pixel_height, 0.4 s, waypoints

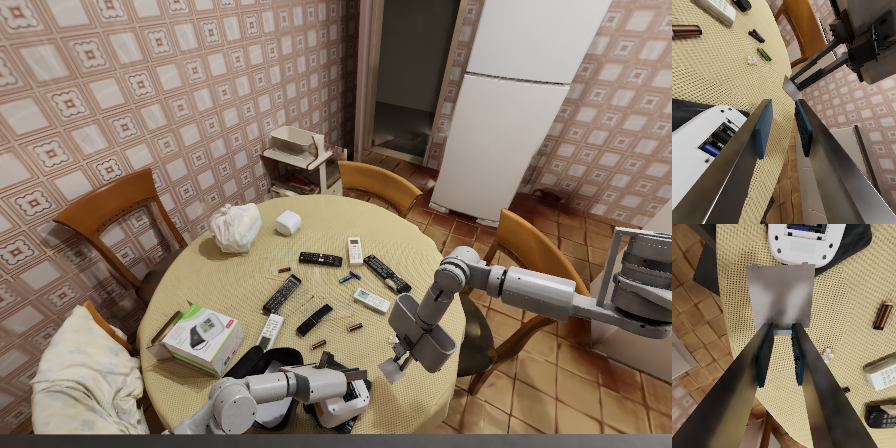R 168 772 327, -17 98 -9, -52 -1 85, 17. L 53 749 290, 83 47 30, 56 -71 -43, 22. Base. Camera 879, 0 66 75, 100 0 0

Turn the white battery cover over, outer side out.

R404355130497506506484 L368365150477484484508 B500500500
